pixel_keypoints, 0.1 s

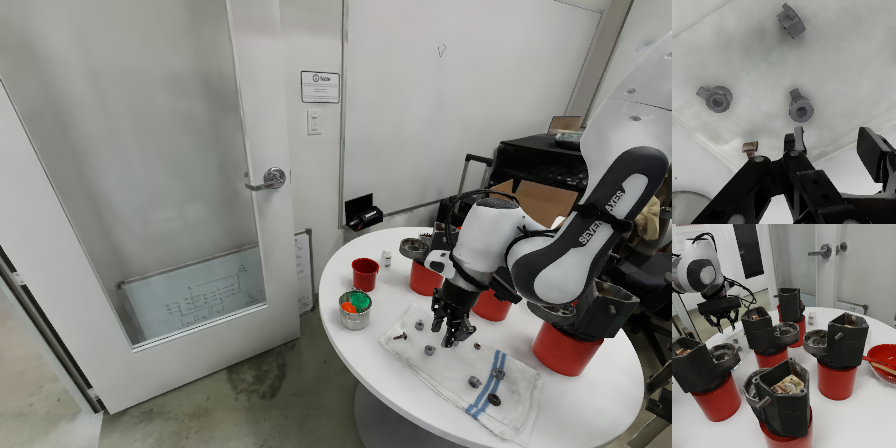R 248 265 641, -14 90 41, 18 43 -88, 40. Camera 607, 2 -89 -46

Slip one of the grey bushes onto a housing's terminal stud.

R615611525591652526606685521
